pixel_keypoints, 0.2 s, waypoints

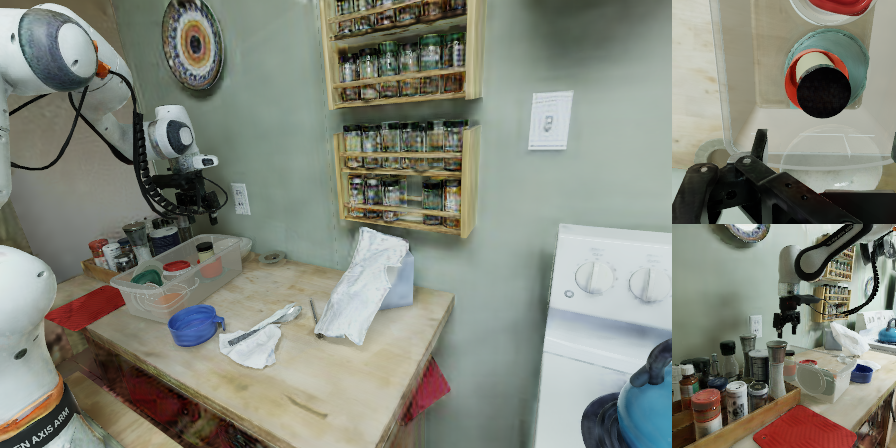R -404 2 1067, 13 92 36, -90 -5 44, 88. Camera 502, -9 -94 -34

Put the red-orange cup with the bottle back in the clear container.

R357444499380502497353499496
